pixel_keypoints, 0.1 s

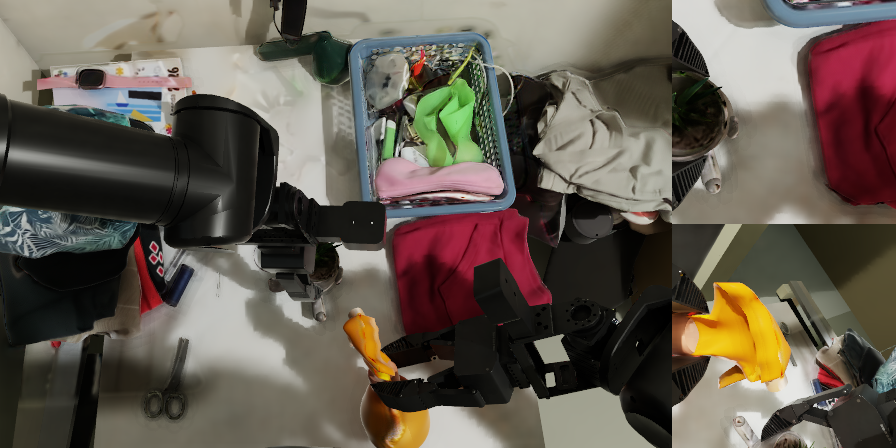R 58 178 697, -86 27 43, 17 -65 74, 35. L -28 58 827, 23 33 92, -9 94 -32, 64. Camera 855, 3 -32 -95

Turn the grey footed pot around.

R647701500547748509550706492 L454517500469600500487533493
